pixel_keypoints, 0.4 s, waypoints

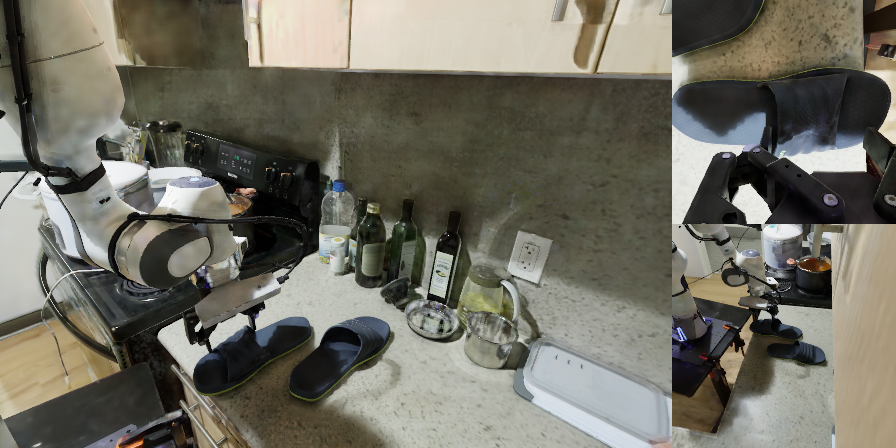R -210 233 675, 3 87 49, -79 32 -52, 87. Camera 574, 3 -91 -41

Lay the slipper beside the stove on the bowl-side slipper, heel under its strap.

R391626533426670531375712528
